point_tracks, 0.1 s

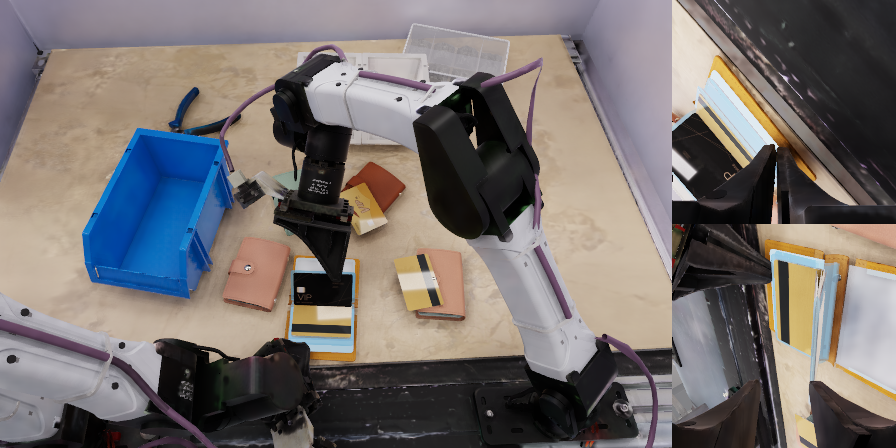R -6 59 688, -19 95 24, 4 -23 97, 34. L -47 183 693, 56 10 82, -64 68 35, 0. Camera 702, 0 -53 -85
0: (348.1, 182.2, 0.660)
1: (330.4, 272.5, 0.662)
2: (332.4, 260.2, 0.715)
10: (241.2, 366.1, 0.594)
11: (298.0, 358.9, 0.696)
12: (306.8, 350.5, 0.689)

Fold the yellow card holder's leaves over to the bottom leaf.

0: (351.6, 180.7, 0.676)
1: (334.5, 268.5, 0.683)
2: (335.2, 255.5, 0.734)
10: (239.8, 366.4, 0.595)
11: (295.3, 360.3, 0.699)
12: (304.3, 351.9, 0.692)
